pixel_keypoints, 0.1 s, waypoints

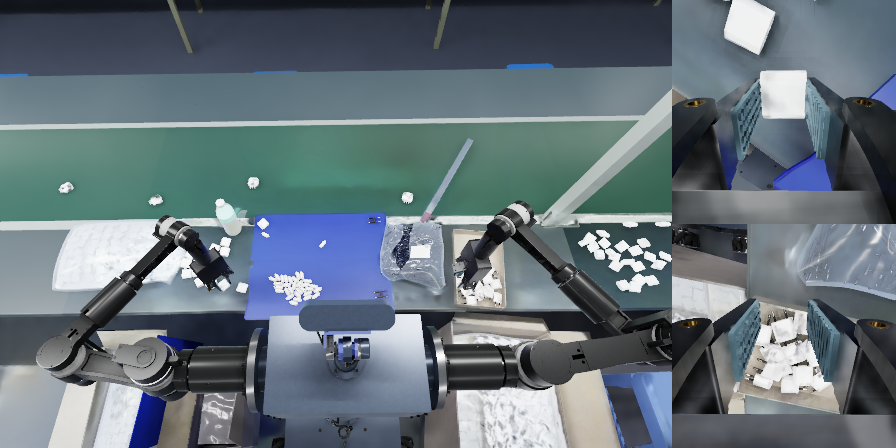R 403 181 1247, 1 48 88, -11 -87 48, 33. L -394 208 1343, 1 48 88, 75 -59 32, 30. Camera 1325, -1 -48 -88

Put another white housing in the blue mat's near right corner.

R634562500626597498620570502 L379568490393581490384593492
